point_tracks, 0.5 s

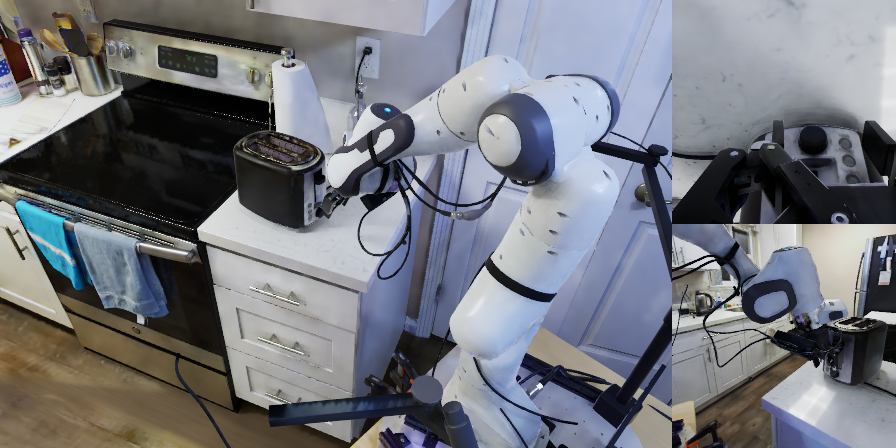R -2 -41 1289, -31 54 78, -62 51 -59, 60. Camera 863, 1 -78 -63
0: (350.8, 179.2, 1.195)
1: (345.0, 200.3, 1.313)
2: (325.3, 215.8, 1.265)

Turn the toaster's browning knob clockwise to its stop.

0: (350.9, 180.8, 1.201)
1: (343.4, 200.9, 1.319)
2: (324.5, 216.5, 1.271)
